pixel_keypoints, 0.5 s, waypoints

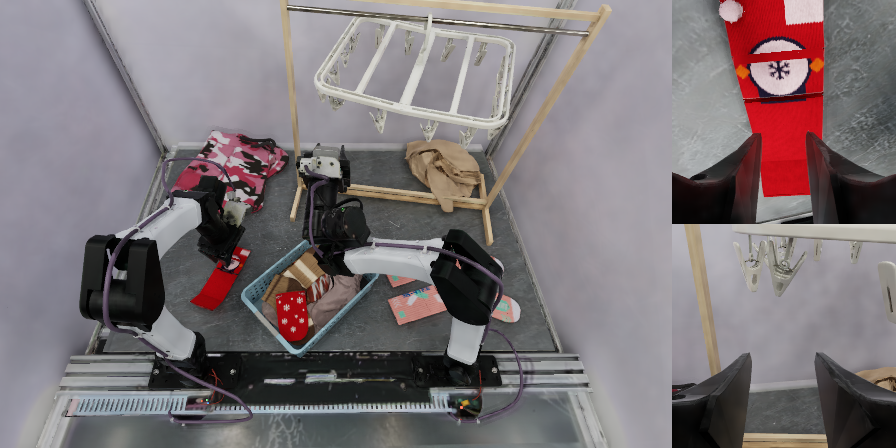R -12 -153 725, 11 -97 21, 99 9 -8, 45. L -298 93 936, 6 43 90, 92 34 -22, 30. Camera 891, 2 -57 -82

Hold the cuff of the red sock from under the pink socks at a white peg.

R487472499478386500512390499 L381508532405537532391529529
